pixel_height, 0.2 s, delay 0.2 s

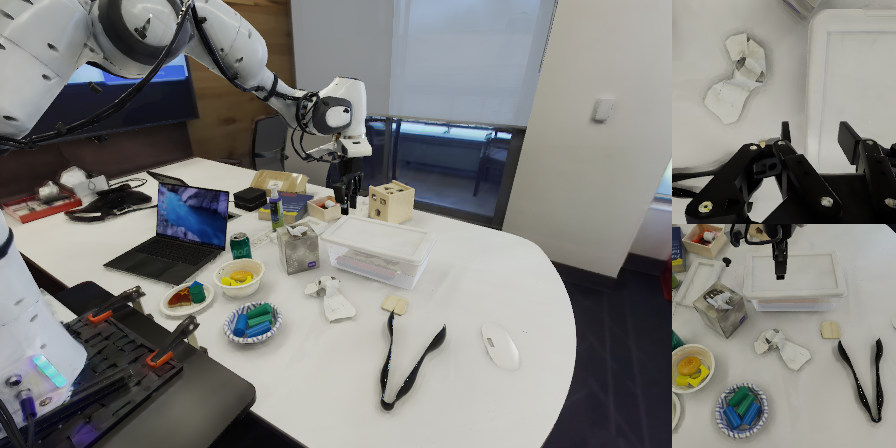R 29 389 865, -1 100 -1, 48 1 88, 48. Camera 642, -1 45 89, 100 2 0

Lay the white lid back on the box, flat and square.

done
